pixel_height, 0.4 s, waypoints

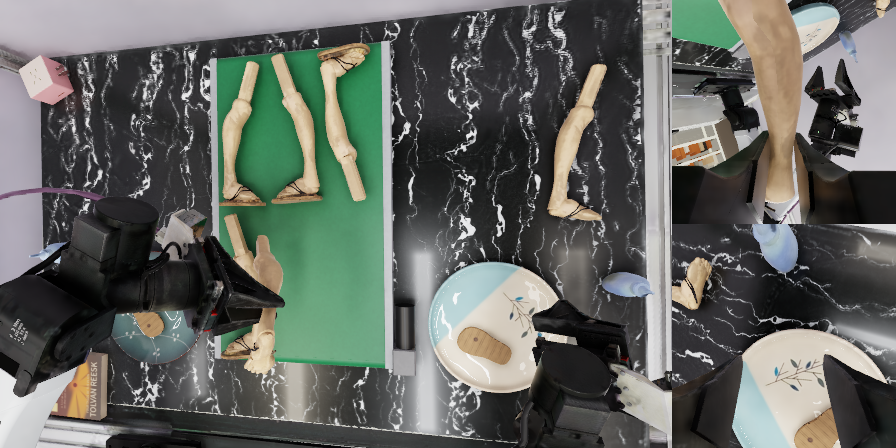R 202 604 -150, 57 72 39, 29 27 -92, 66. L -186 481 -107, 63 77 -8, 53 -36 77, 21. Camera 705, -20 98 -1, 98 20 0

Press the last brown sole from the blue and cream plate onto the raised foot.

R532351092482528540499 L268304224500500500479
